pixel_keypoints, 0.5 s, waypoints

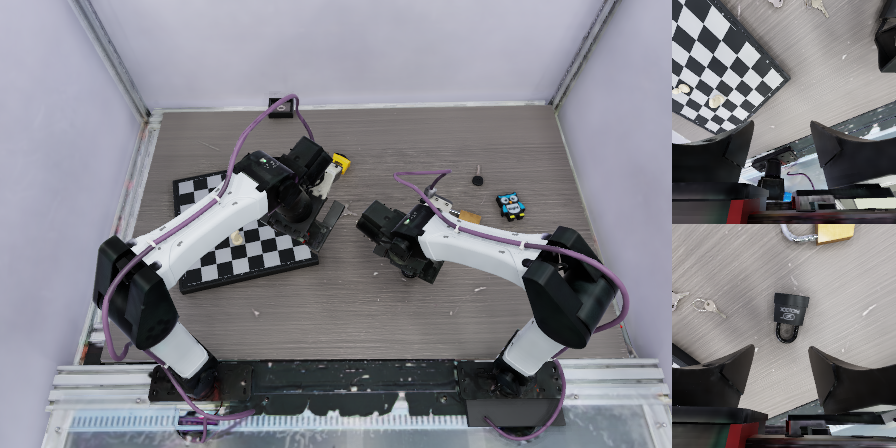R 156 75 963, 28 1 96, 86 45 -26, 82. L -73 23 894, 16 23 96, 86 45 -25, 82. Camera 953, -3 -49 -87

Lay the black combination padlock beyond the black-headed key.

R568561503555535504601571498 L445496495487537492442500498
